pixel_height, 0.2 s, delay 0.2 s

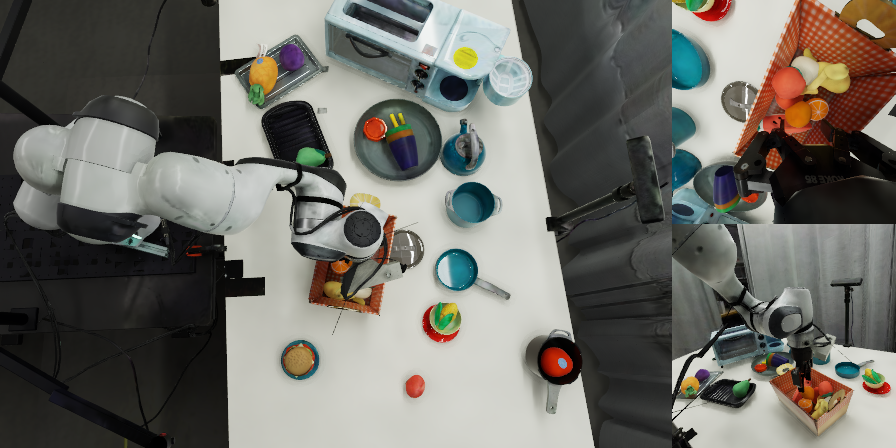R 50 1189 202, 0 100 3, -96 1 -28, 67. Camera 1285, 0 97 23, 100 0 0

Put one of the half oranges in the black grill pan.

R355256058497500500499
